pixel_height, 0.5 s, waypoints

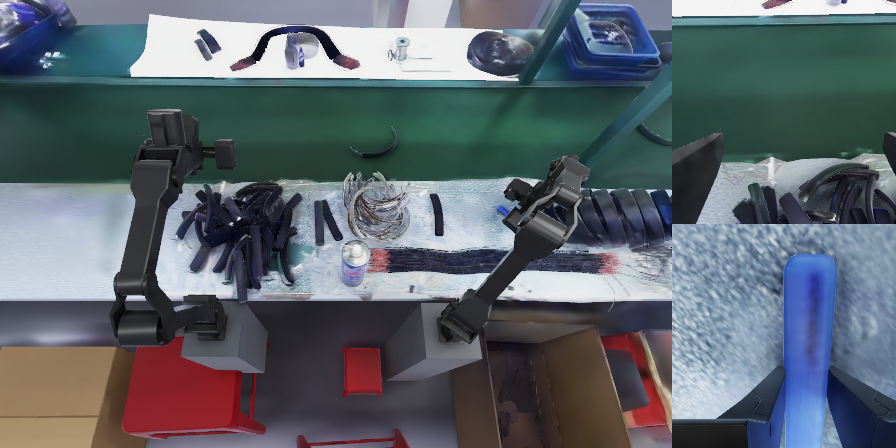R 548 950 506, -8 100 3, 72 4 70, 19. L -298 684 547, 0 63 78, 100 1 0, 86. Camera 963, 1 89 45, 100 -2 0

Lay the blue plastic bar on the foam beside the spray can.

R525211063499500500495 L203147279
